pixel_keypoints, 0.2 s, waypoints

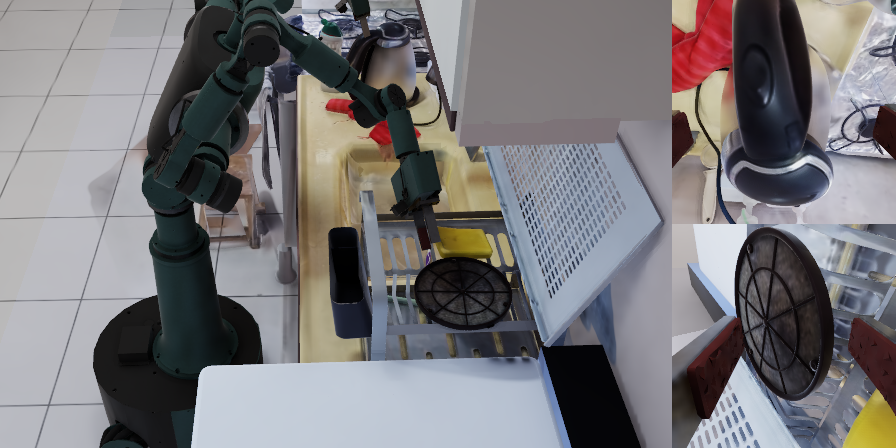R 169 28 1513, 22 95 -21, -17 25 95, 49. L 68 -538 2247, 23 71 67, -24 -63 74, 85. Base. Head 20 49. Camera 1270, 0 -77 -64

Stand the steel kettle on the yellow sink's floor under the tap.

R577421496597508500589519492 L515146500520188501530216499 B500500500
